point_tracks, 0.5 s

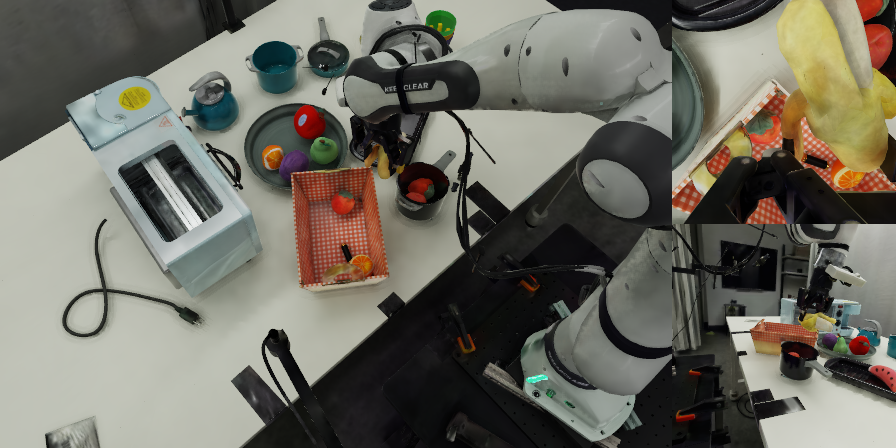R 91 -124 1067, 2 65 76, 76 49 -43, 60. Camera 1059, -1 -45 -89
0: (382.8, 117.6, 0.976)
1: (364.8, 156.0, 1.085)
2: (395.5, 172.8, 1.050)

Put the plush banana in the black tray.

0: (406.1, 90.5, 1.050)
1: (384.0, 132.7, 1.143)
2: (397.9, 142.4, 1.128)
